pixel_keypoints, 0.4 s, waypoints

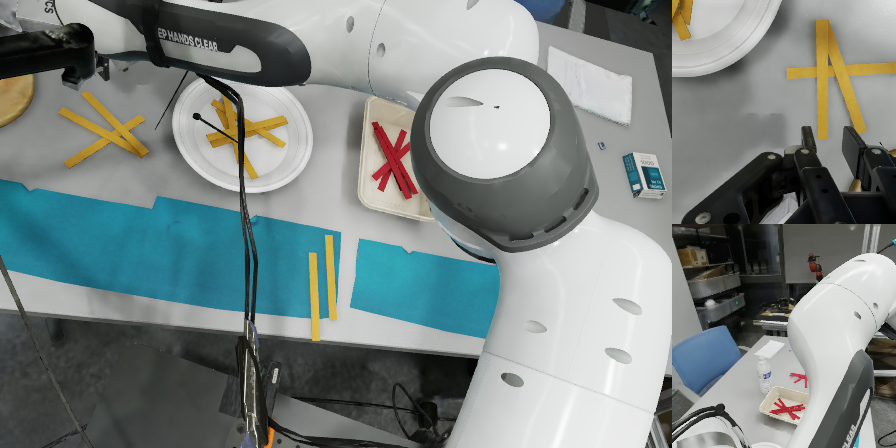R -311 -220 829, -31 37 88, -68 56 -48, 27. Camera 865, 31 -36 -88

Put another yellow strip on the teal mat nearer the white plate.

R270260611284319596261341600
